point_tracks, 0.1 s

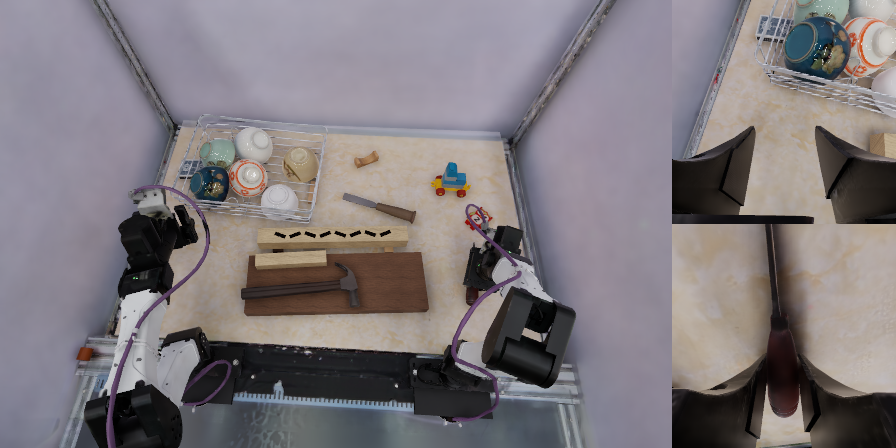R 377 162 1008, 9 17 98, 96 25 -13, 29. L -393 -2 911, -13 -60 79, 99 -16 4, 61. Camera 987, 0 -46 -89
0: (487.1, 282.7, 0.890)
1: (464.3, 280.8, 1.011)
2: (482.5, 285.6, 1.005)
10: (166.0, 255.4, 0.816)
11: (193.7, 220.5, 0.912)
12: (161.0, 225.5, 0.909)

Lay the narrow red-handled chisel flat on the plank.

0: (489.2, 281.2, 0.873)
1: (470.9, 280.7, 0.992)
2: (478.3, 282.7, 0.989)
10: (166.0, 255.4, 0.816)
11: (193.9, 220.4, 0.912)
12: (160.8, 225.5, 0.909)
